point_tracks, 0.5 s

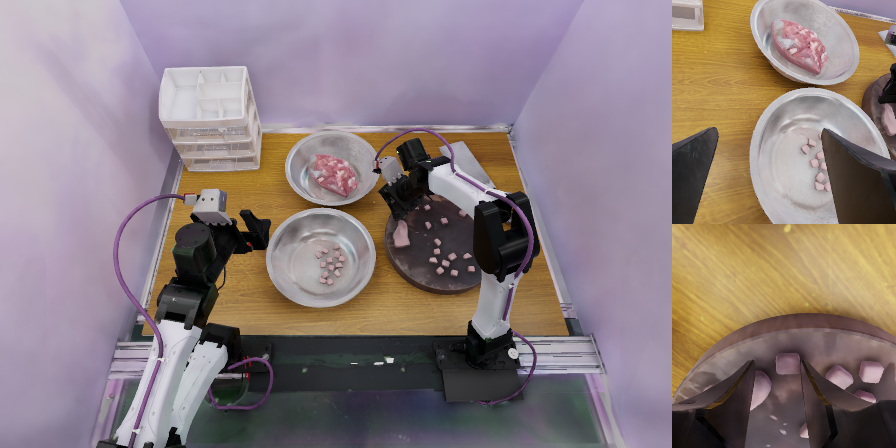R 182 -37 1063, -29 24 93, 69 -62 37, 37. L -196 -6 830, 24 -69 68, 94 -1 -34, 86. Camera 965, 0 -50 -87
0: (420.0, 198.6, 0.952)
1: (392.9, 217.1, 1.052)
2: (405.3, 205.2, 1.074)
10: (225.0, 262.1, 0.748)
11: (269.4, 221.2, 0.812)
12: (229.0, 221.8, 0.848)

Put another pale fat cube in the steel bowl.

0: (420.9, 198.4, 0.961)
1: (393.5, 216.3, 1.061)
2: (405.6, 204.4, 1.082)
10: (225.0, 262.1, 0.748)
11: (269.4, 221.3, 0.812)
12: (229.0, 221.8, 0.848)
